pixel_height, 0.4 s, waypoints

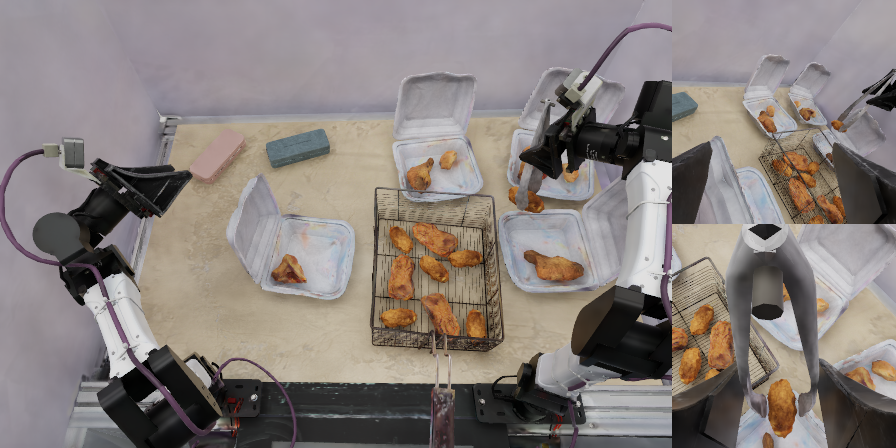R 312 661 530, -67 41 62, 65 -9 76, 51. L -302 609 457, 61 -13 78, 60 -57 -56, 87. Camera 986, -5 87 50, 100 5 0

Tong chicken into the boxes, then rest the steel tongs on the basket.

R559128308503524499475 L172172376500500500501
